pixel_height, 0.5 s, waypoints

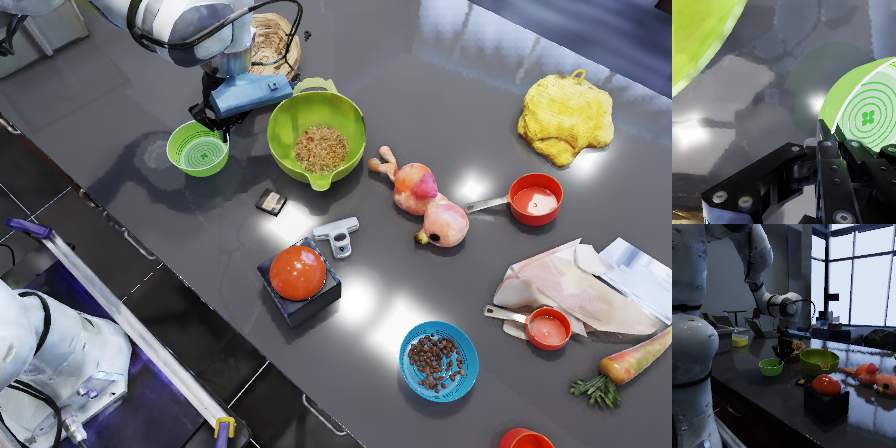R -226 678 540, -22 97 -13, -80 -25 -54, 3. Camera 723, -1 89 45, 100 1 0

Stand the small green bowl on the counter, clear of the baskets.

R225138041500501499498
